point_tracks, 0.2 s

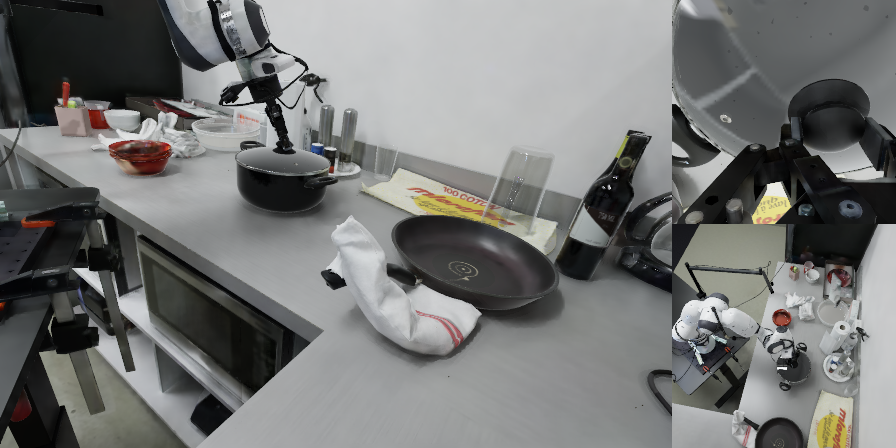R -131 -209 873, 26 82 51, -27 -45 85, 47. Camera 360, 12 -89 -43
0: (268.7, 96.5, 0.811)
1: (287.5, 146.7, 0.844)
2: (283.9, 140.3, 0.901)

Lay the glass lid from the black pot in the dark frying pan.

0: (268.3, 94.6, 0.808)
1: (286.0, 143.0, 0.858)
2: (284.6, 140.5, 0.881)
